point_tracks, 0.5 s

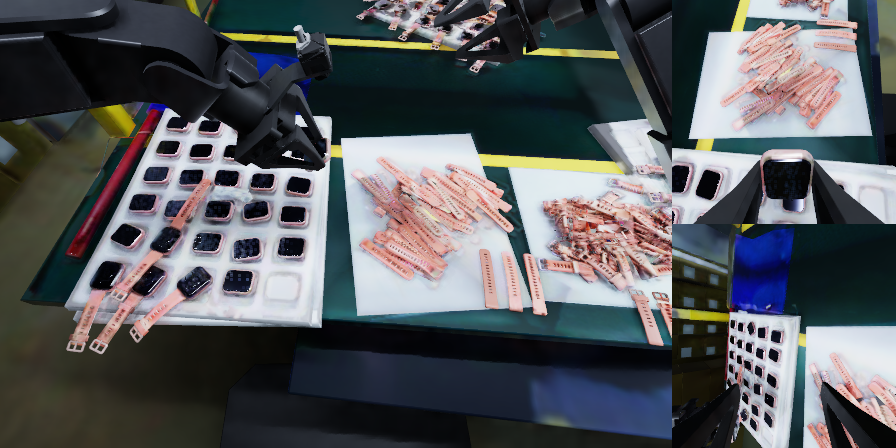R 162 -259 411, -68 2 73, 70 29 65, 62. L -26 -92 380, 67 32 67, 4 88 -46, 36. Base. Camera 464, 0 -51 -86
0: (561.5, -17.7, 0.323)
1: (439.7, 13.5, 0.385)
2: (466.5, 55.3, 0.438)
10: (229.7, 93.7, 0.299)
11: (315.5, 169.1, 0.367)
12: (315.0, 135.3, 0.393)
base: (0.000, 0.000, 0.000)

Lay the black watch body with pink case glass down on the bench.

0: (541.5, -14.3, 0.332)
1: (423.3, -1.7, 0.369)
2: (441.3, 51.5, 0.433)
10: (223.3, 61.3, 0.319)
11: (319.3, 119.6, 0.376)
12: (316.6, 95.2, 0.396)
